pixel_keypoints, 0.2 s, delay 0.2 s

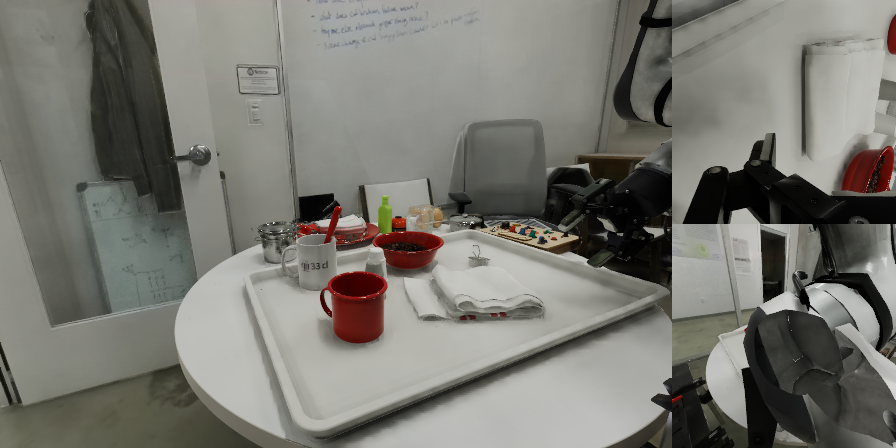R 416 42 562, -72 67 15, -69 -70 -19, 84. Camera 301, -5 -97 -25

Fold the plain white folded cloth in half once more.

R795465508751564511719503508
